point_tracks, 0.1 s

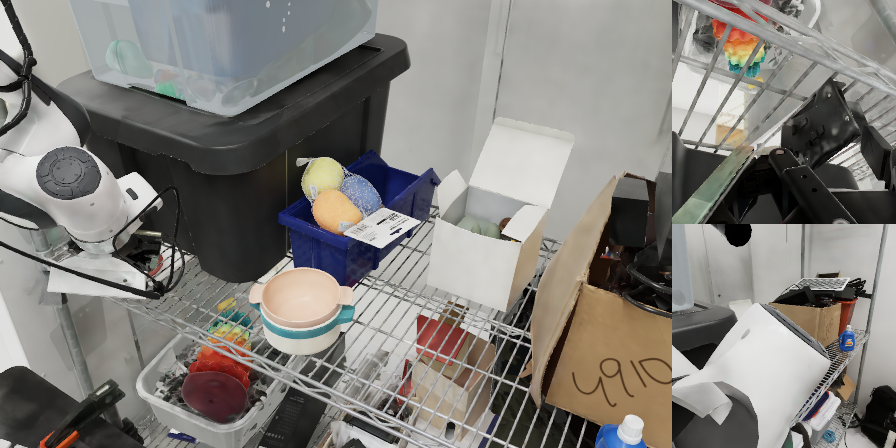R -356 66 1048, -11 37 92, -99 -8 -8, 54. Camera 672, 0 -83 -55
0: (111.1, 238.0, 0.937)
1: (149.6, 264.2, 1.051)
2: (105.1, 261.1, 1.045)

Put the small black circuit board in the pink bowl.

0: (111.6, 237.9, 0.941)
1: (151.4, 264.6, 1.053)
2: (107.0, 261.1, 1.049)
